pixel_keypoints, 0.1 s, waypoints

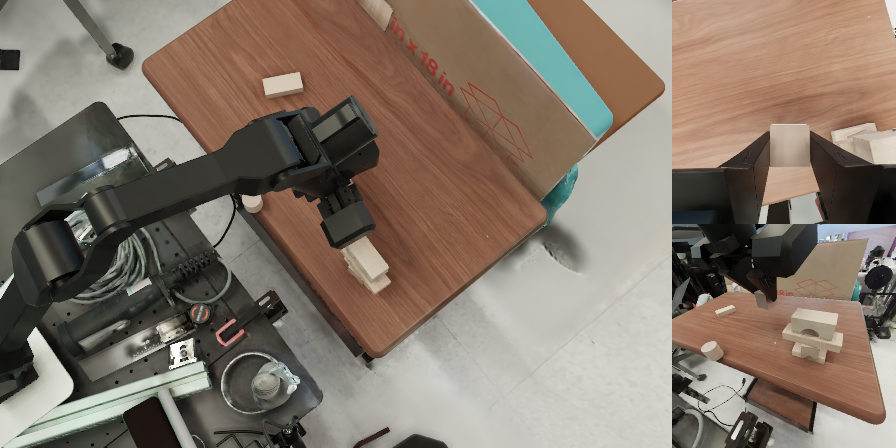R 7 -54 1071, 33 9 94, 43 87 -24, 25. Camera 1115, 0 -27 -96

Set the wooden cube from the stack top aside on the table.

R464395535491403530501438531
